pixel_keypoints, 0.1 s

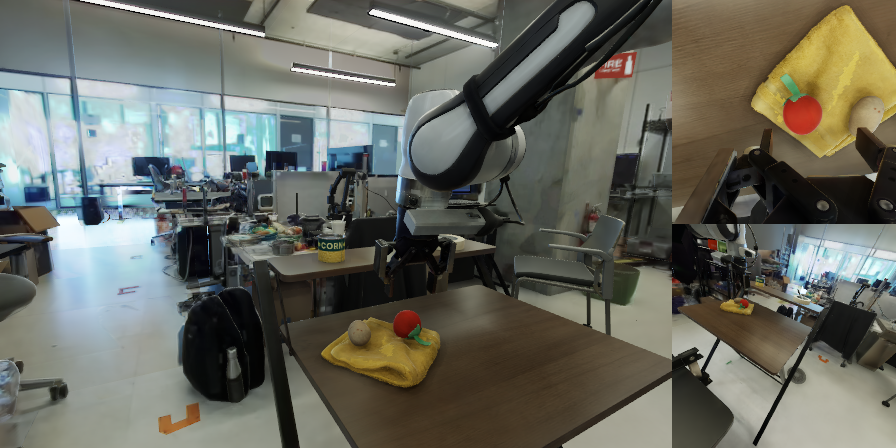R 138 127 607, -4 96 29, -97 3 -23, 80. Camera 345, 2 -98 -17

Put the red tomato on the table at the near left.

R579541532594626529548632532
